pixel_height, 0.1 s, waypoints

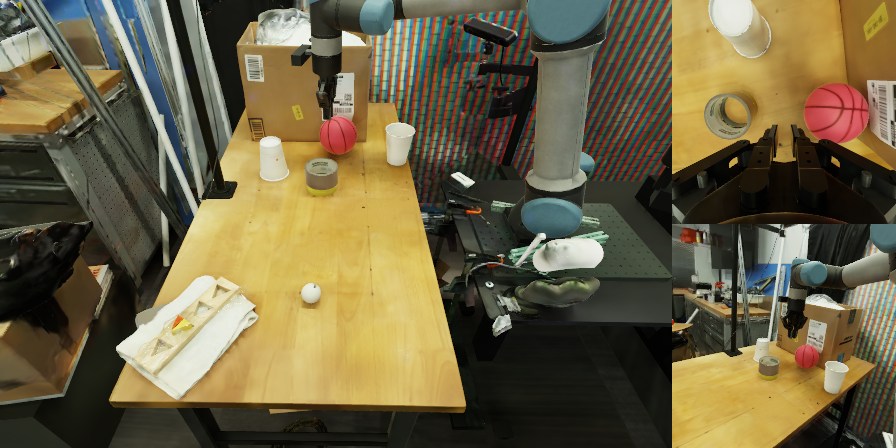R -23 444 968, 0 100 0, 24 0 97, 16. Camera 627, 0 66 75, 100 0 0

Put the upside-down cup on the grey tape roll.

R288122162500503500499
